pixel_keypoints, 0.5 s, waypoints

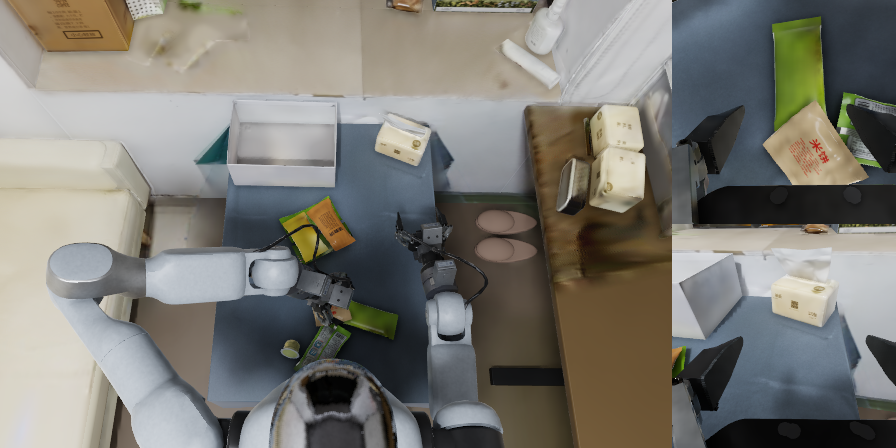R 207 -35 1281, -14 -79 59, 99 -12 7, 98. L 29 201 1240, 53 38 76, -32 92 -24, 85. Camera 1307, 2 -36 -93

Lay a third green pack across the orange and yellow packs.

L492610500511663498525598500
